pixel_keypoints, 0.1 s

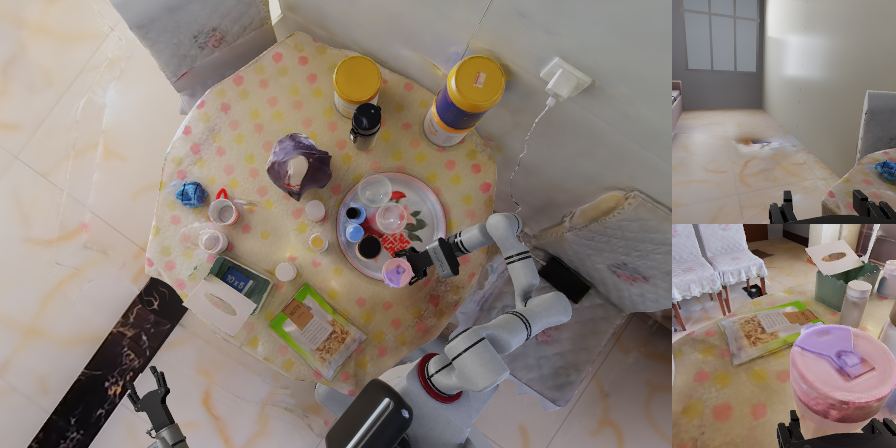R 175 125 1425, -68 38 63, -43 -90 8, 61. L -480 387 1297, -54 -77 35, 82 -58 -1, 63. Camera 1534, -1 -8 -100

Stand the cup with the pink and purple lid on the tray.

R601528508570562508563543506
